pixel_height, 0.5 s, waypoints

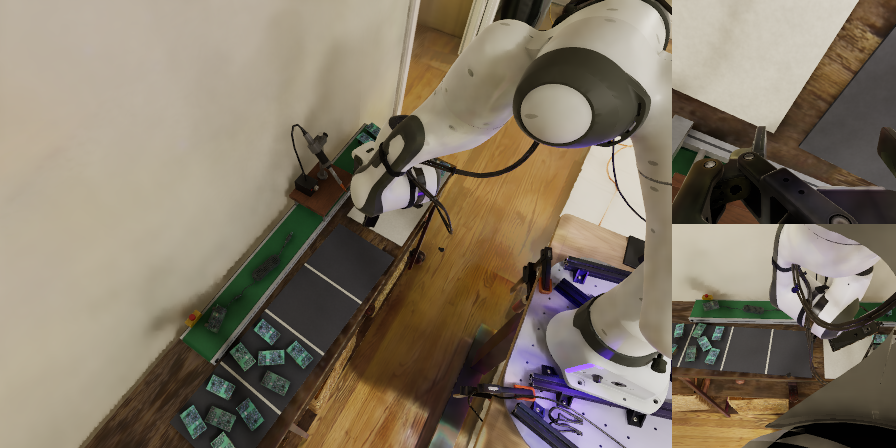R 85 901 574, -15 99 3, -11 2 -99, 82. Camera 993, 0 86 51, 100 0 0

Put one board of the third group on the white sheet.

R337278088501442495499
